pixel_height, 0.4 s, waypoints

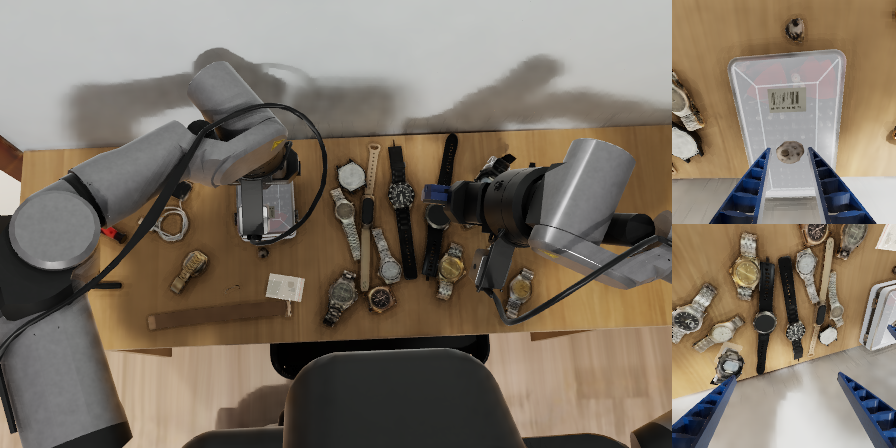R 178 873 247, -24 93 27, -97 -26 4, 100. L -118 987 314, 0 100 0, -100 0 -4, 35. Camera 1050, 0 97 24, 100 0 0

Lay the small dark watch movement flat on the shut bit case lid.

R460200176500500500501 L262177075500500500499
